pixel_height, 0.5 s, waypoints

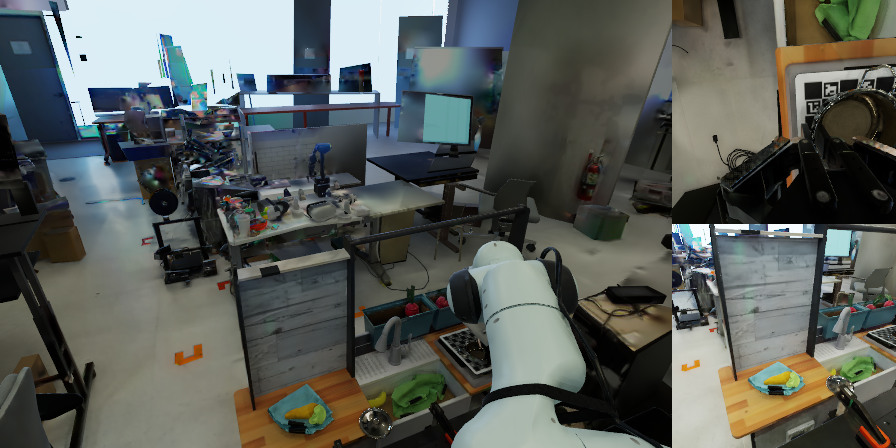R 512 921 879, 3 100 -5, -31 6 95, 9. Camera 997, 0 43 90, 100 0 0

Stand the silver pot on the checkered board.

R489358075501498501491
